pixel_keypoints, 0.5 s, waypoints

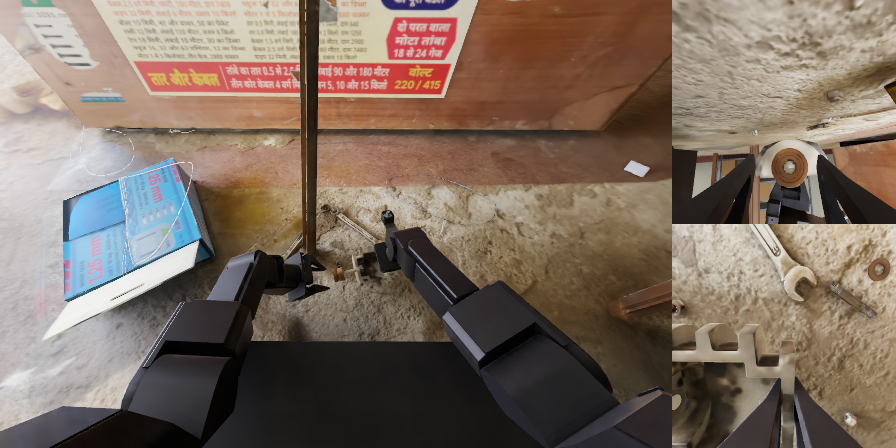R 142 98 775, -3 35 94, 98 -19 10, 8. L -32 139 754, 73 18 66, -18 -88 44, 48. Base. Camera 802, -1 -50 -86

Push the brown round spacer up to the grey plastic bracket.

R565538500550557500558554499 L449576501486565499491598503 B500500500
